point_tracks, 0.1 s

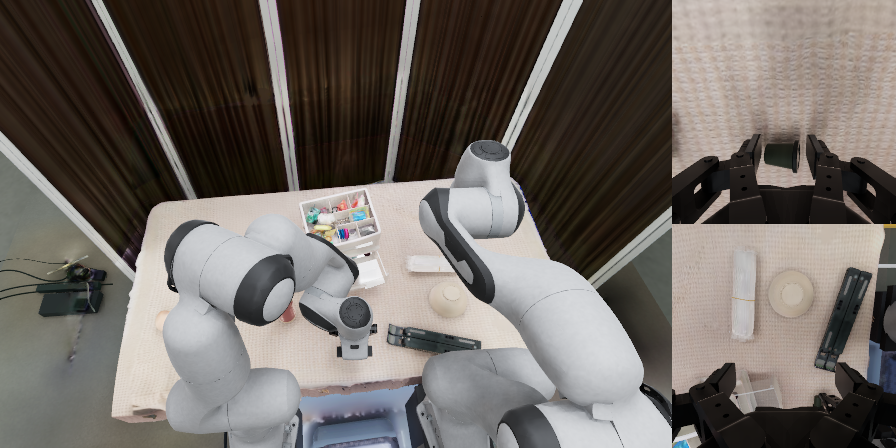R 283 49 995, 1 56 83, 6 83 -56, 85. L 49 322 1175, 2 39 92, -100 3 1, 40. Camera 1182, -3 -56 -83
0: (461.1, 215.8, 0.896)
1: (444.7, 226.2, 1.024)
2: (453.8, 262.0, 0.966)
10: (353.3, 327.0, 1.065)
11: (342.5, 333.4, 1.176)
12: (362.8, 332.9, 1.175)

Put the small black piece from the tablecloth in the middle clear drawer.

0: (461.1, 215.8, 0.896)
1: (444.7, 226.2, 1.024)
2: (453.8, 262.1, 0.966)
10: (354.3, 324.3, 1.073)
11: (349.9, 330.1, 1.185)
12: (356.6, 329.8, 1.185)
